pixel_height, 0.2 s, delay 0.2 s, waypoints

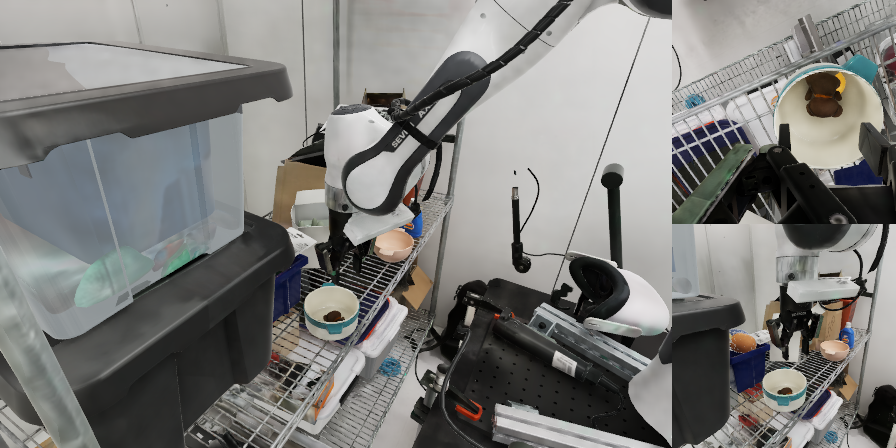R 22 497 668, -1 100 3, -80 1 -60, 54. Camera 650, 0 49 87, 100 0 0

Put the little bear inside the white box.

R340281135492498496499
